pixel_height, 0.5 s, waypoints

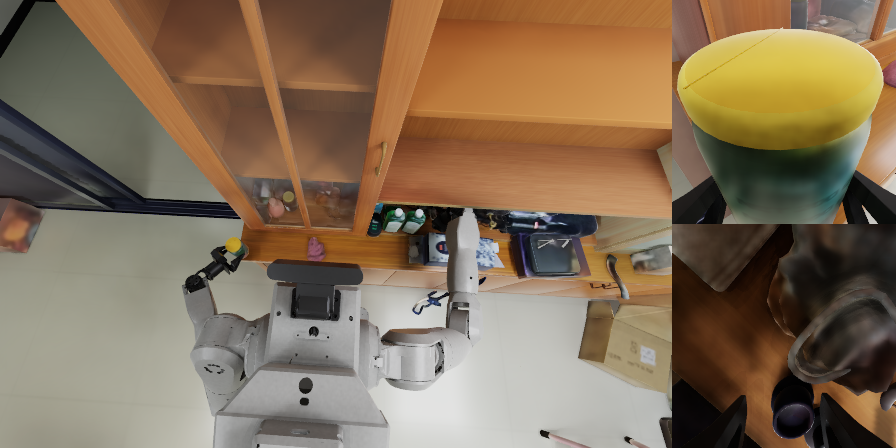R 469 1241 455, -12 99 11, 71 1 70, 45. L -427 1215 321, 63 27 73, 76 0 -65, 67. Camera 1274, 0 94 34, 100 0 0

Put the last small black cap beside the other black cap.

R444223072535542514501 L273250075500539500459
